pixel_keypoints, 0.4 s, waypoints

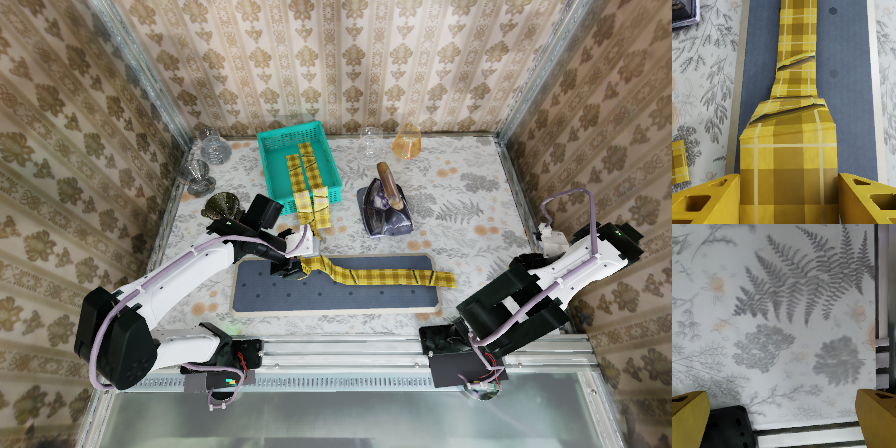R 474 125 748, 4 32 95, 99 9 -7, 75. L -76 94 789, 63 35 69, 7 86 -50, 44. Camera 852, -3 -50 -87

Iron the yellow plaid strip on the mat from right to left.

R729564500677575500715581500 L418548531453576544454565516
